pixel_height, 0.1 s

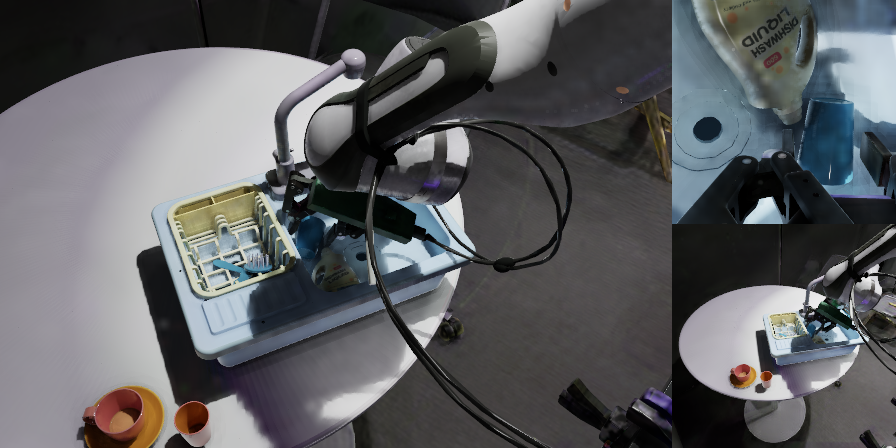R -37 711 595, -42 91 2, -90 -42 9, 49. Camera 772, 0 76 65, 100 0 0

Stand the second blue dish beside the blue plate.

R312234061500500500501
